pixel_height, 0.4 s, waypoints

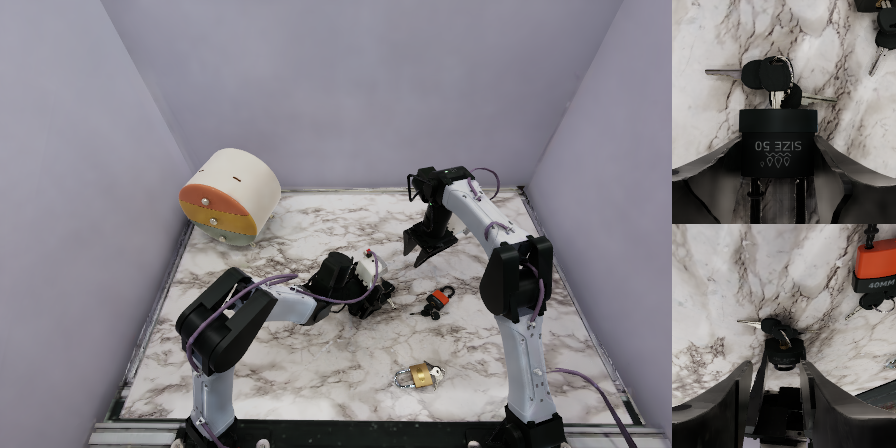R 181 717 510, -5 100 -4, 49 -1 -87, 40. L 69 801 442, 77 51 39, 50 -8 -86, 54. Camera 824, -3 75 66, 100 3 0

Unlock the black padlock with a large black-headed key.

R419255108501500498499 L372297024500500500459
